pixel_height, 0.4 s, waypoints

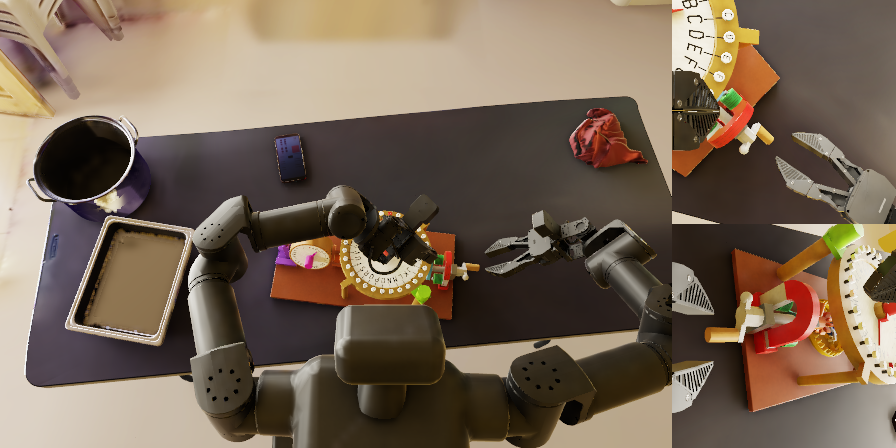R 387 1285 428, -72 69 -6, 13 21 97, 45. L 209 1179 414, 49 86 14, 56 -18 -81, 0. Camera 1351, -2 92 39, 100 2 0

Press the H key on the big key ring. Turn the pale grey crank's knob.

R478266039500500500499 L430256159500500500500
